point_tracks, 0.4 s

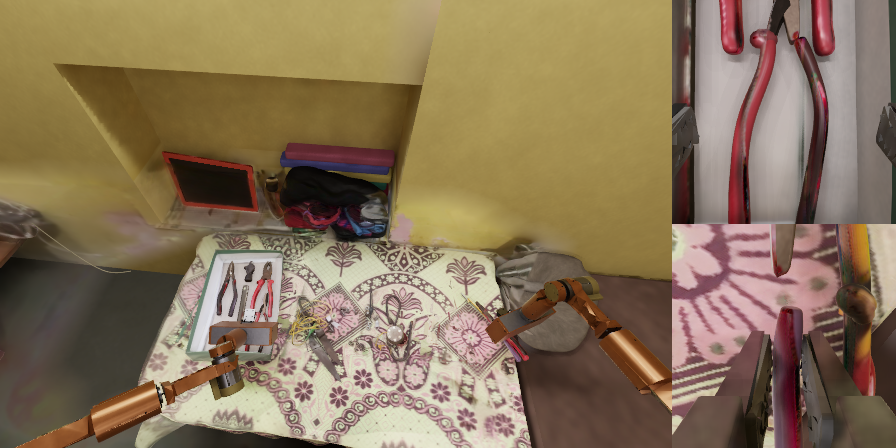R 487 325 935, 0 62 79, 93 -29 23, 9. L -236 297 938, 0 14 99, 100 2 0, 63. Base. Camera 995, 0 -62 -78
0: (521.4, 319.3, 0.841)
1: (498.5, 336.9, 0.932)
2: (506.7, 333.2, 0.939)
10: (243.7, 333.6, 0.819)
11: (269.7, 325.7, 0.937)
12: (241.3, 325.2, 0.938)
base: (0.000, 0.000, 0.000)

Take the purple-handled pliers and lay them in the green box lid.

0: (508.5, 310.7, 0.785)
1: (487.0, 329.4, 0.878)
2: (493.7, 328.1, 0.880)
10: (240.4, 325.1, 0.753)
11: (269.6, 318.5, 0.870)
12: (239.7, 316.4, 0.873)
base: (0.000, 0.000, -0.001)
